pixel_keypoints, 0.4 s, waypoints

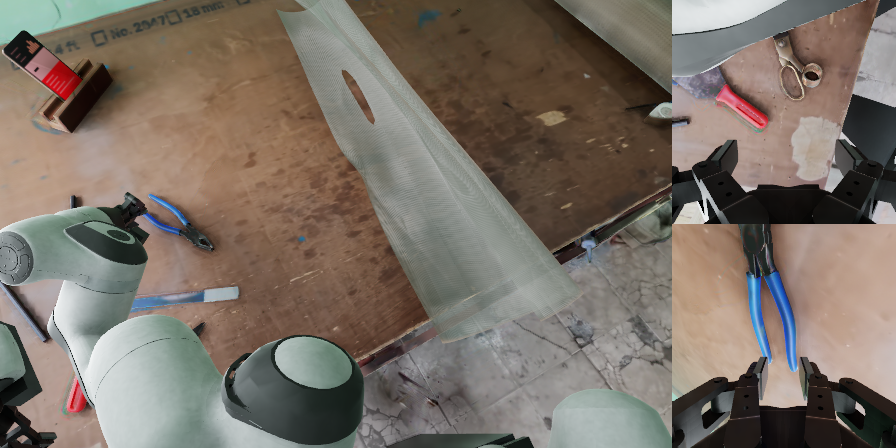R -415 -13 840, 0 -17 98, -59 80 14, 29. L -411 254 555, -1 46 89, 62 70 -36, 85. Camera 812, 1 -46 -89

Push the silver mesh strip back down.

R254503416302468428282512430 L137768500215830498187728502
